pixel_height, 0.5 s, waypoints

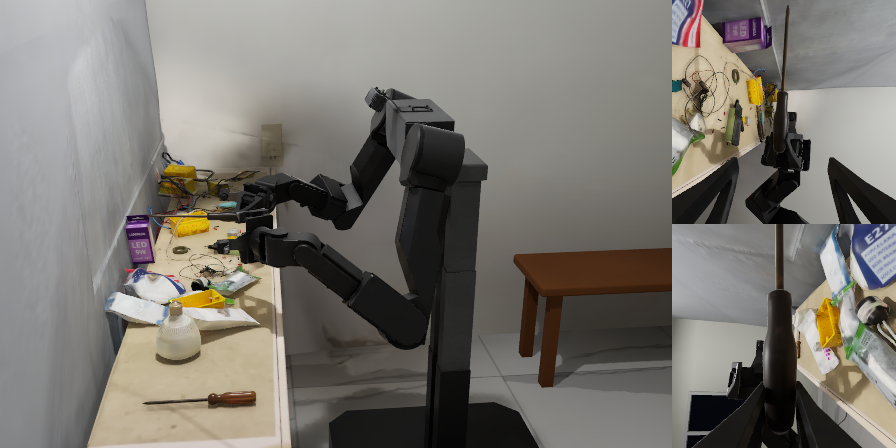R -237 626 1770, -37 9 -92, -8 99 12, 22. L -215 612 1638, -56 5 82, -1 -100 6, 70. Base. Camera 787, 0 34 94, 100 0 0

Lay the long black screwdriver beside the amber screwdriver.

R242218168486507492478 L237226170507500499500 B500500500
